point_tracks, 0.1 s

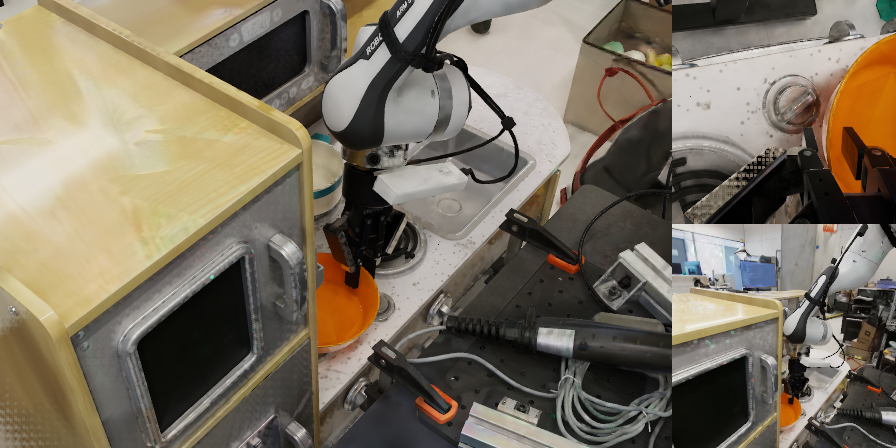R 34 73 1153, -9 93 36, -74 18 -65, 26. Camera 991, 0 -70 -71
0: (369.5, 194.6, 1.110)
1: (372.2, 273.1, 1.168)
2: (348.3, 280.4, 1.138)

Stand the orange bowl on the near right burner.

0: (369.2, 194.7, 1.112)
1: (365.7, 275.1, 1.161)
2: (355.0, 278.3, 1.148)
